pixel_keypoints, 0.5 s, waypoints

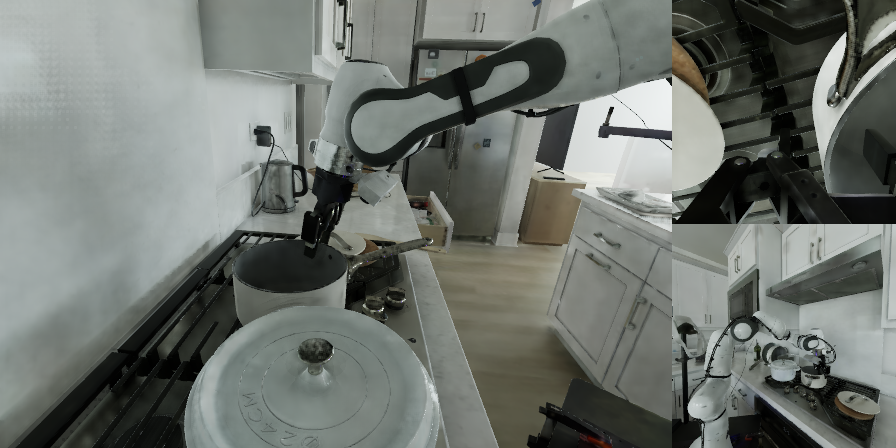R -39 46 670, -24 87 42, -38 31 -87, 53. Camera 425, 4 -93 -36

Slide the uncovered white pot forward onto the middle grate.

R502412462498488489476514440
